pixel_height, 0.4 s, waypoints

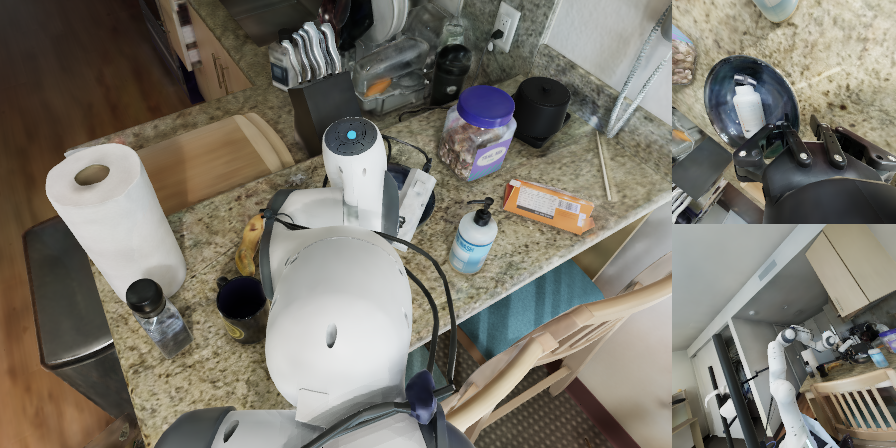R 64 739 543, 14 96 25, -44 29 -85, 41. Camera 788, 0 79 61, 100 0 0

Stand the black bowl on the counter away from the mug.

R369234048500500500460
